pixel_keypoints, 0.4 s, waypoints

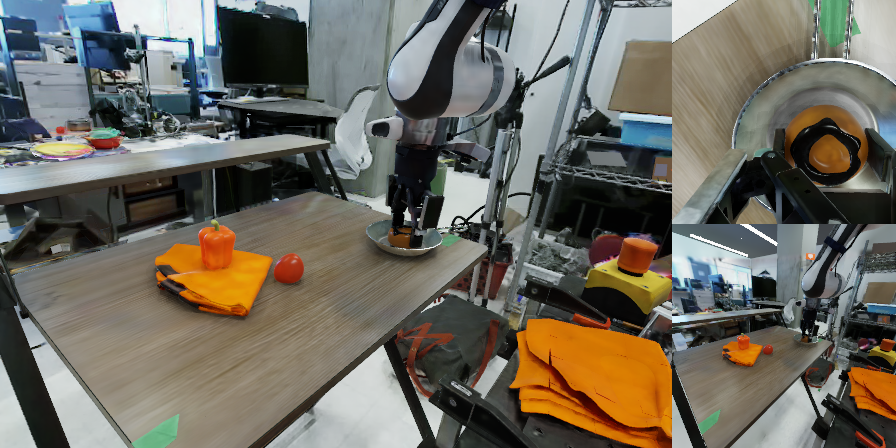R 127 21 717, -6 93 37, 36 37 -86, 63. Camera 300, 6 -93 -37

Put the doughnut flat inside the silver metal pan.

R579420500557502508584533492
